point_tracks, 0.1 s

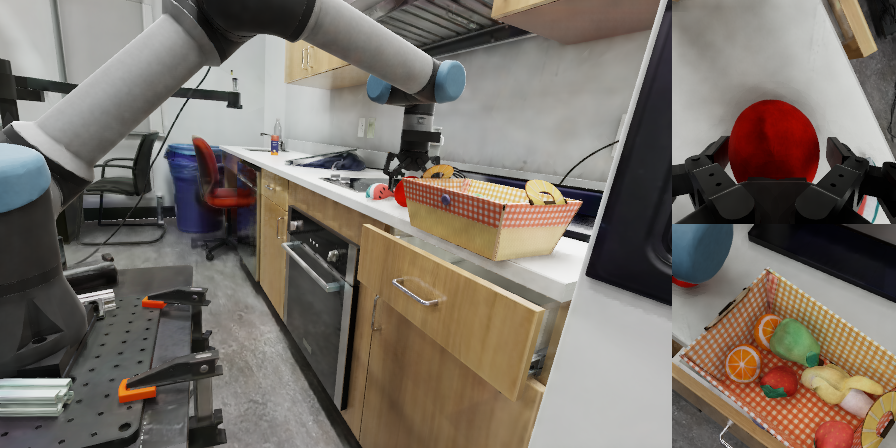R 198 -91 894, -8 96 26, -99 -9 4, 85. Camera 175, 7 -96 -26
0: (414.7, 145.3, 0.862)
1: (428.0, 192.1, 0.892)
2: (389.4, 188.8, 0.896)

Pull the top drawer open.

0: (415.4, 136.6, 0.855)
1: (428.9, 184.0, 0.885)
2: (389.9, 180.9, 0.889)
